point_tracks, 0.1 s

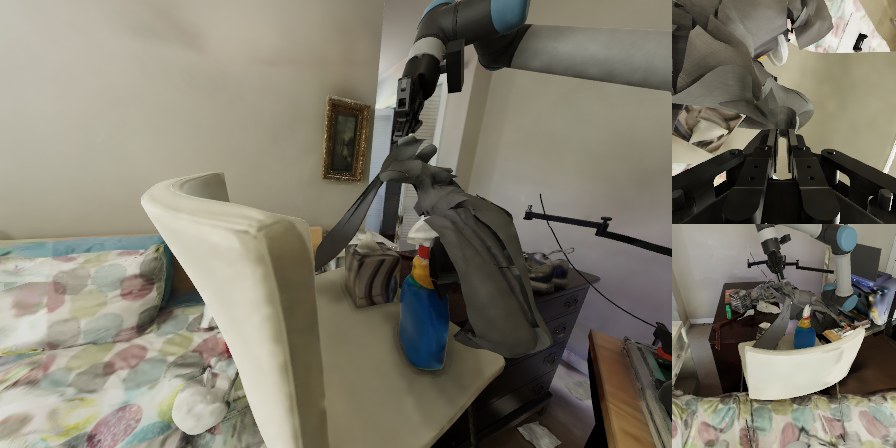R 133 -181 427, -33 93 -14, -49 -30 -82, 8. Camera 404, 5 -96 -26
0: (417.9, 84.3, 0.444)
1: (403.3, 138.6, 0.439)
2: (400.1, 129.6, 0.415)

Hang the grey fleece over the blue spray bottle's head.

0: (416.9, 85.4, 0.443)
1: (401.9, 138.7, 0.434)
2: (399.6, 132.3, 0.417)
